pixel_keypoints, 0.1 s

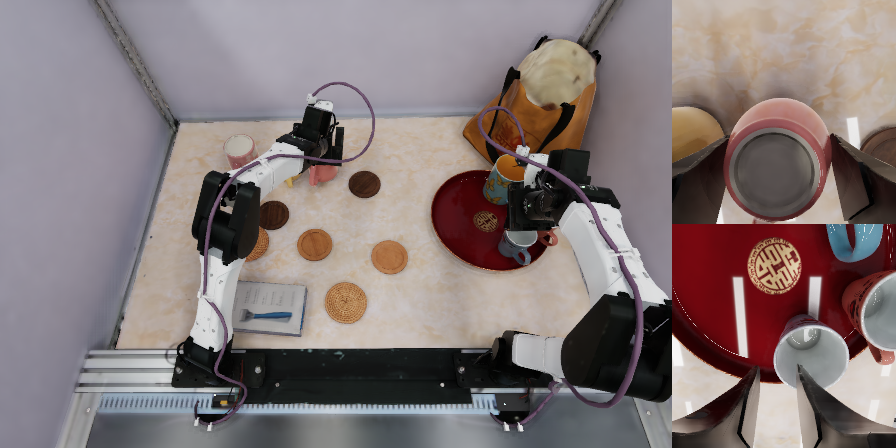R 400 -3 816, 2 -2 100, 100 -2 -2, 30. L -40 -192 1009, 12 -31 94, 99 10 -10, 78. Camera 855, -4 -49 -87

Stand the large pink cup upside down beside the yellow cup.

R706499500664498500689498500 L478407501496400503477398500
